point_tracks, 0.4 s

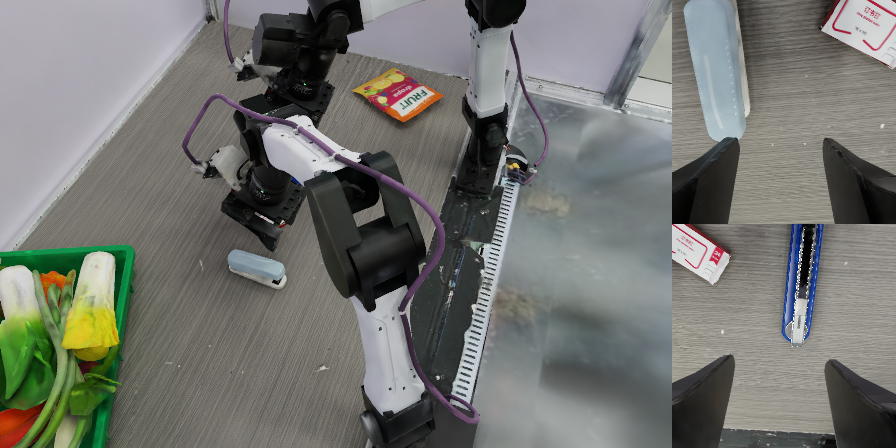R -53 -163 1009, -33 49 81, 27 -77 57, 60. L -100 10 965, -27 49 83, 41 -72 55, 53. Camera 868, 0 -60 -80
0: (327.7, 84.3, 0.912)
1: (299.1, 146.8, 0.986)
2: (312.7, 115.9, 1.032)
10: (291.0, 191.7, 0.866)
11: (286.6, 214.2, 0.986)
12: (266.2, 245.9, 0.945)

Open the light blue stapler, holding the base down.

0: (379.5, 172.4, 0.882)
1: (315.7, 211.4, 0.933)
2: (327.4, 174.7, 0.979)
10: (261.5, 213.8, 0.856)
11: (264.0, 236.5, 0.975)
12: (243.5, 269.8, 0.934)
